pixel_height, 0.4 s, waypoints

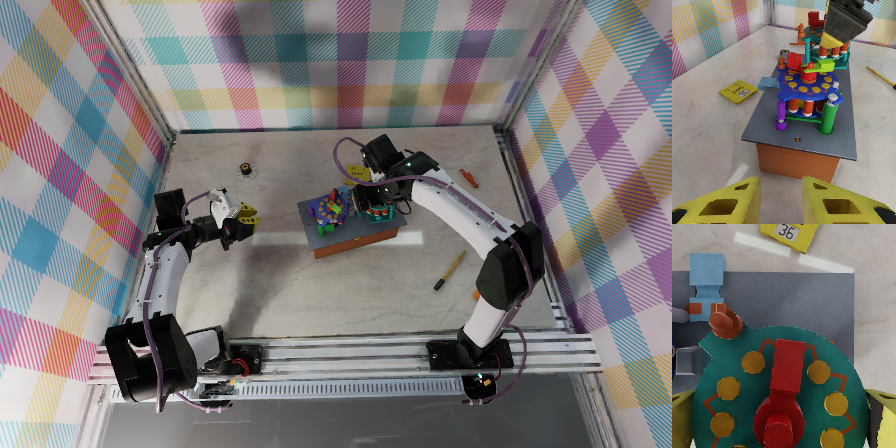R 102 776 521, -11 90 42, 95 -3 30, 84. L -199 747 445, 83 31 46, 49 -1 -87, 20. Camera 959, -1 87 49, 100 1 0

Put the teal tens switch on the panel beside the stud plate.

R376190192509502506459 L254217212500500500499
